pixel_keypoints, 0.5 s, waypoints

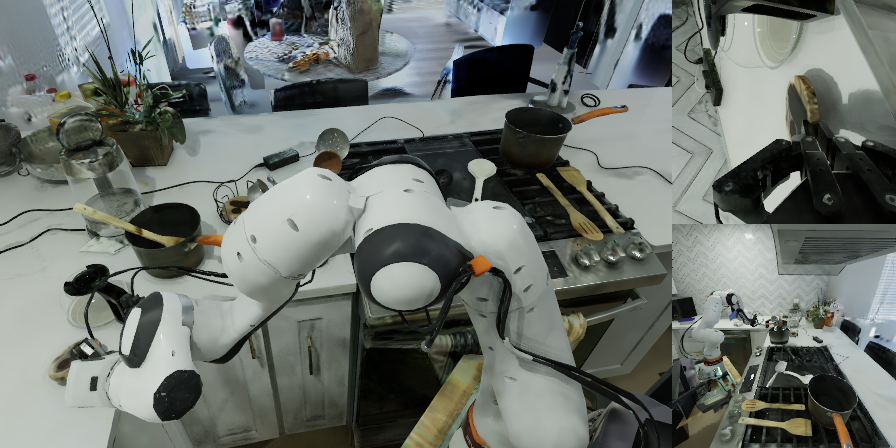R -464 262 809, -74 9 67, 44 81 38, 11. Camera 769, 0 -76 -65

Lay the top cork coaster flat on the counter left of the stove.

R271723512244703513250714508
